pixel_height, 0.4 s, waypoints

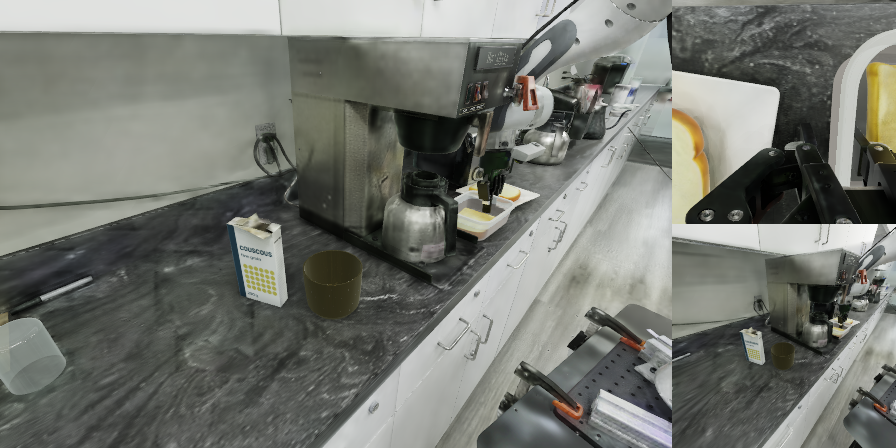R 436 412 838, 5 99 -16, -72 -7 -69, 28. Camera 438, -1 48 88, 100 1 0

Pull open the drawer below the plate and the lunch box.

R490210020500500499499
